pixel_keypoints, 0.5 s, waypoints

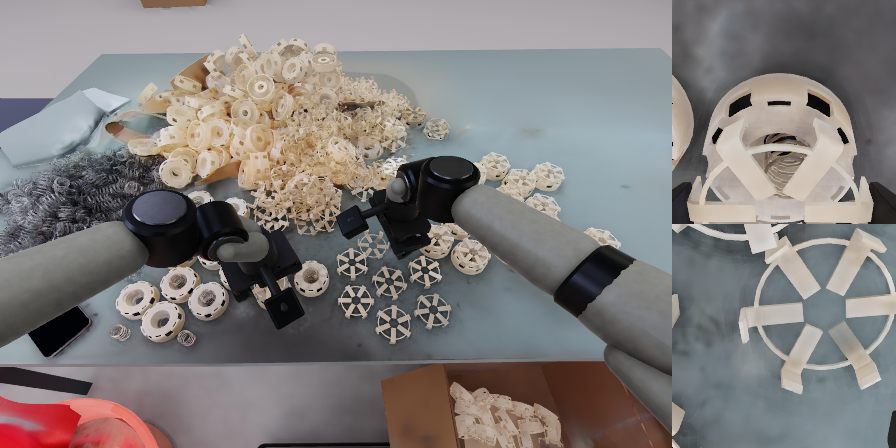R 111 27 583, 2 57 82, -30 -78 55, 78. L -115 102 523, 0 56 83, -85 43 -29, 62. Camera 538, 0 -57 -82

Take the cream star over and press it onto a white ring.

R547462523553552518528492518 L420542522416608519455576515
